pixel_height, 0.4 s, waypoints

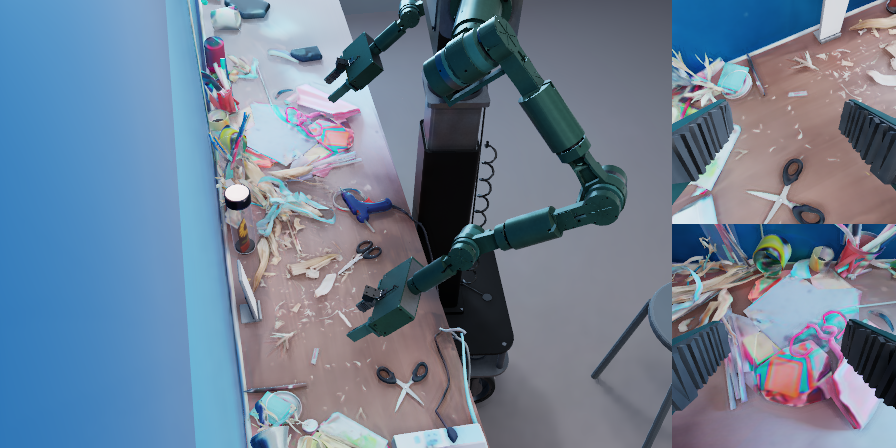R -12 1388 2011, -71 70 -8, -14 -2 99, 80. L 49 1397 1170, -64 76 11, 24 7 97, 80. Base. Camera 1577, 0 69 72, 100 0 0

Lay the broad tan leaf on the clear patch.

R332088189500500500499 L334295164490546488500 B500500500
